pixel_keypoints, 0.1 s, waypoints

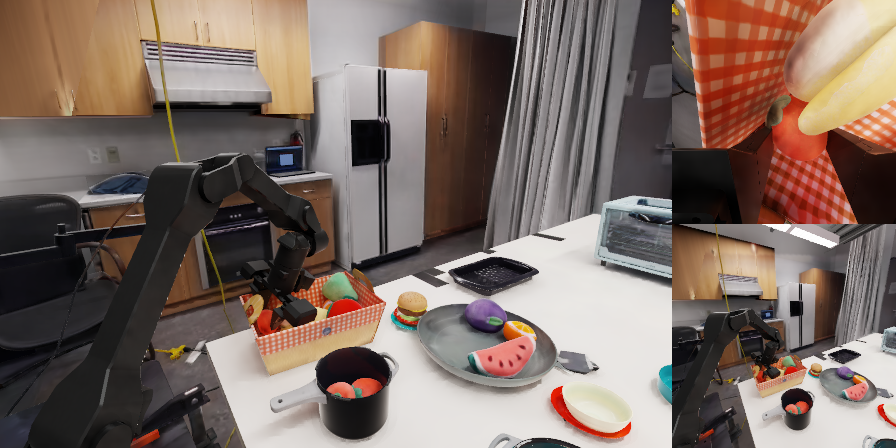R -147 200 697, -37 88 31, 71 48 -52, 37. Camera 429, -4 -96 -26

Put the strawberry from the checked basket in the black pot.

R450526484429595472434603499
